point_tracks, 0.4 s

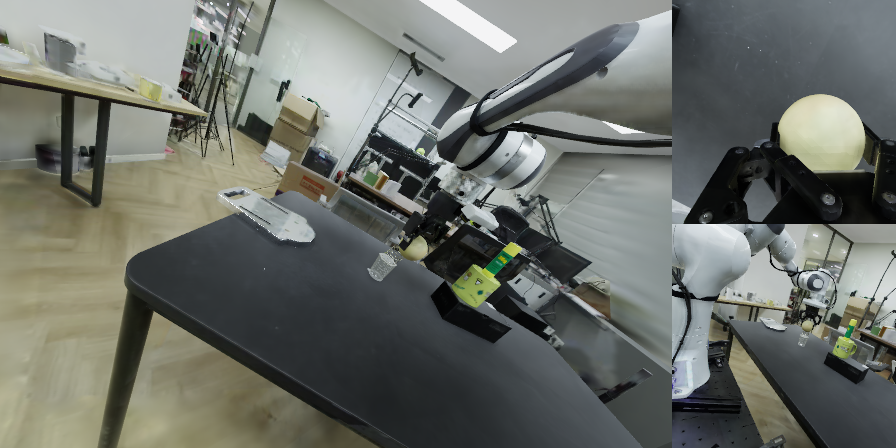R 203 68 580, -47 80 36, -79 -21 -58, 66. Camera 306, 48 -80 -36
0: (439.8, 212.5, 0.536)
1: (420.1, 251.1, 0.604)
2: (401.2, 246.6, 0.555)

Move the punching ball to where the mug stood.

0: (440.1, 212.8, 0.537)
1: (416.8, 250.4, 0.595)
2: (405.6, 247.8, 0.566)
